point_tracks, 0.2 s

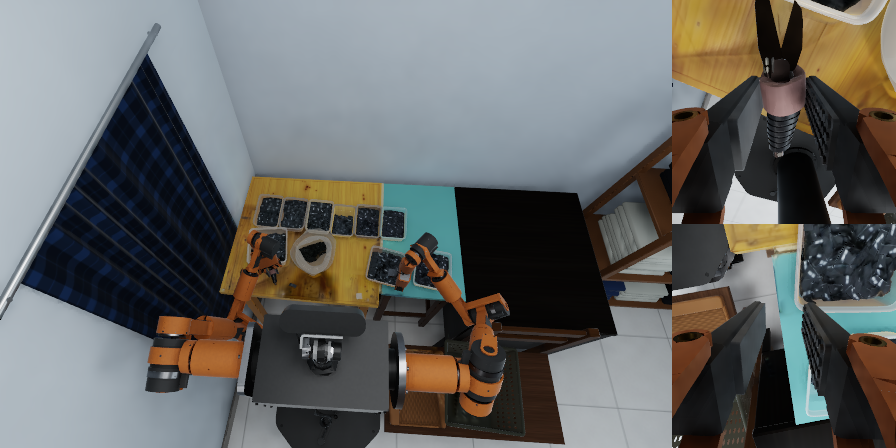R 243 226 1428, 3 38 92, 24 -90 36, 24. L -258 196 1502, 4 46 88, 94 -33 13, 27. Camera 1535, 0 -46 -89
0: (403.3, 274.7, 1.317)
1: (397.8, 288.1, 1.420)
2: (399.9, 277.1, 1.436)
10: (266.4, 261.0, 1.396)
11: (278.2, 270.1, 1.505)
12: (266.9, 274.1, 1.499)

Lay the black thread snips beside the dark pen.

0: (403.3, 274.8, 1.317)
1: (397.8, 288.4, 1.420)
2: (400.0, 276.9, 1.437)
10: (252.1, 264.7, 1.396)
11: (260.8, 274.8, 1.503)
12: (256.1, 276.6, 1.500)
